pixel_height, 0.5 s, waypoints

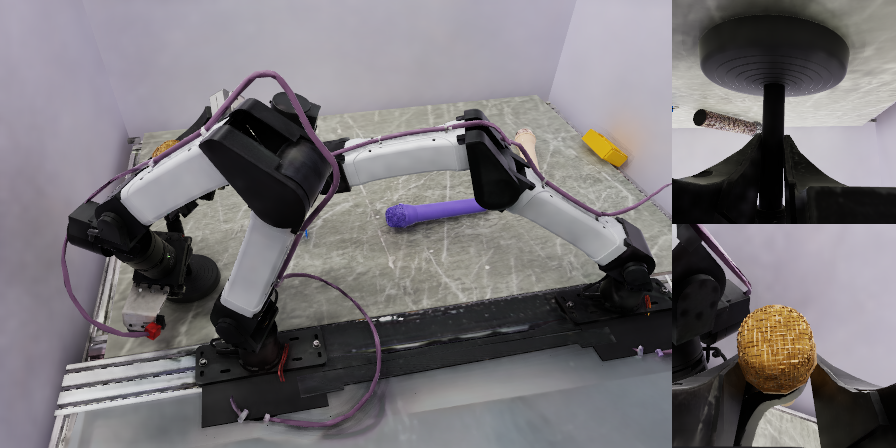R -255 428 630, -92 -21 -34, -21 -47 86, 50. L -270 620 644, 4 86 51, -100 0 9, 17. Camera 687, 0 65 76, 100 1 0

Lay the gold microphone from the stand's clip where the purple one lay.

R171153290501499501492 L183255066500500498483
